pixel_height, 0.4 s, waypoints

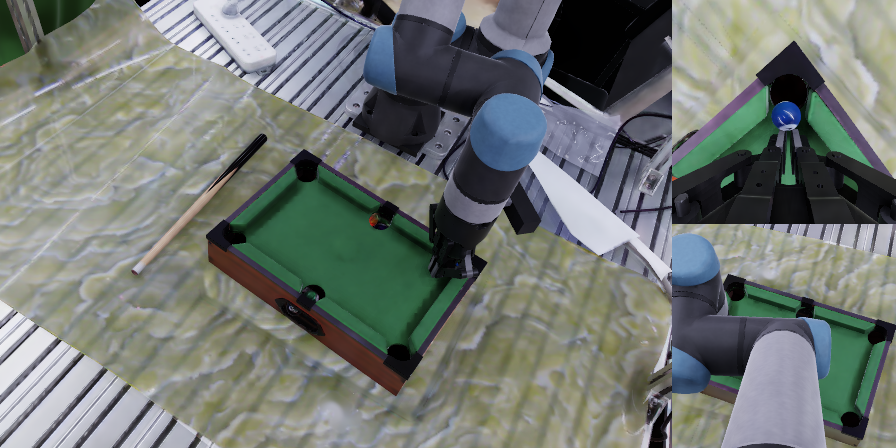R 249 699 459, 0 100 0, 25 0 -97, 5. Camera 778, 11 80 59, 99 -13 0

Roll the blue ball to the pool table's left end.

R447248121500508500540
